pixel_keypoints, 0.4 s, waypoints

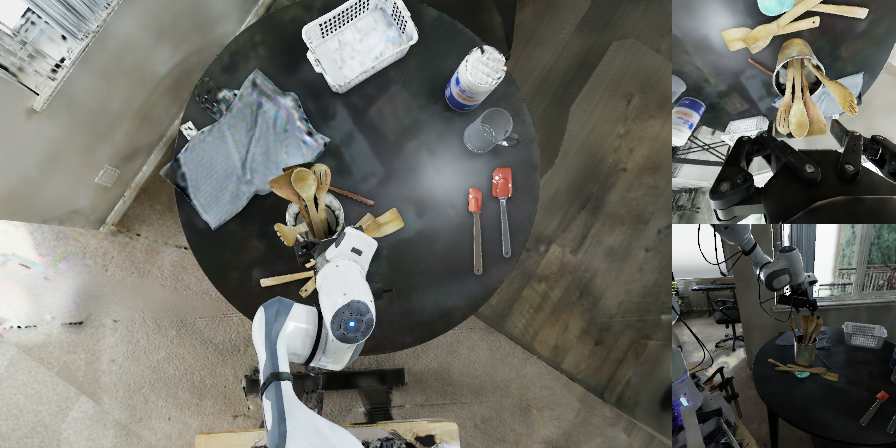R -20 14 1051, -13 -39 91, -97 26 -3, 82. Camera 1390, 0 -7 -100

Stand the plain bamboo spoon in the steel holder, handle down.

R498574476518528480468542480
